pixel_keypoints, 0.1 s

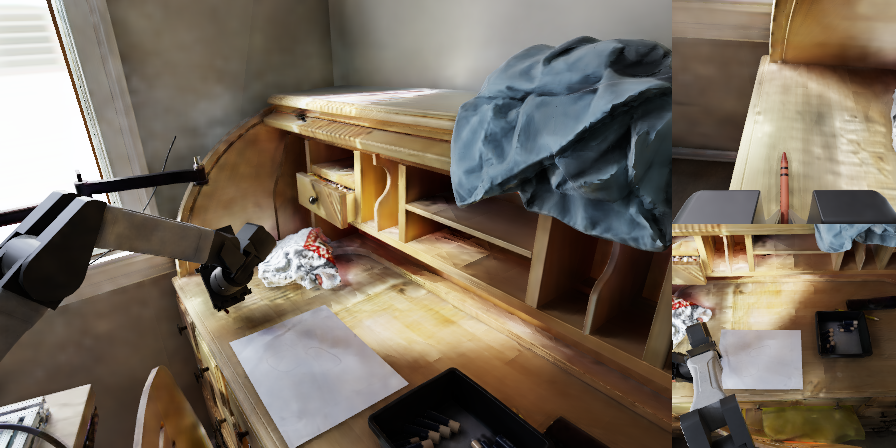R -242 178 871, -45 29 84, 79 -31 53, 5. Camera 512, -7 -92 -39

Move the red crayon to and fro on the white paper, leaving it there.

R389574426388597450397591441
